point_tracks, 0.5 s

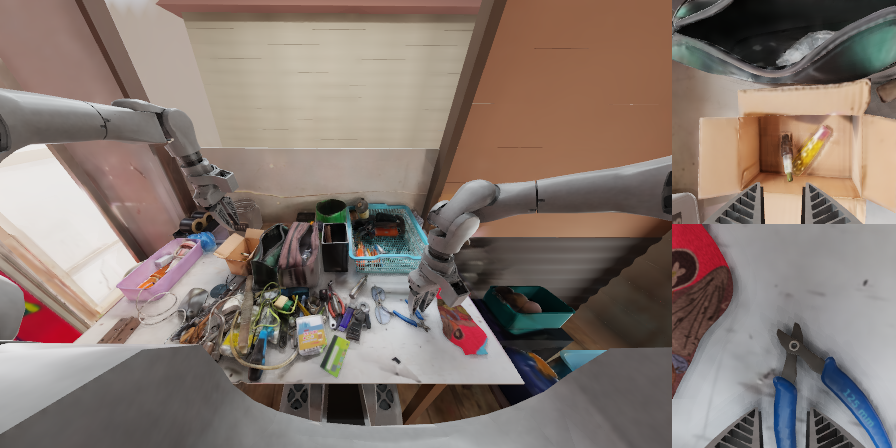R 262 274 607, -1 84 55, -95 16 -25, 28. L -377 3 690, 11 75 65, -17 66 -73, 24. Base. Camera 579, 1 -84 -55
0: (427.2, 284.3, 0.542)
1: (423.4, 306.8, 0.613)
2: (410.8, 310.9, 0.601)
10: (216.0, 197.3, 0.612)
11: (229.9, 228.9, 0.674)
12: (236.6, 220.9, 0.706)
base: (0.000, 0.000, 0.000)

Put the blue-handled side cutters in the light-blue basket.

0: (427.2, 284.5, 0.542)
1: (419.8, 308.2, 0.610)
2: (414.5, 309.9, 0.605)
10: (215.6, 197.1, 0.611)
11: (229.3, 228.9, 0.673)
12: (236.3, 220.7, 0.706)
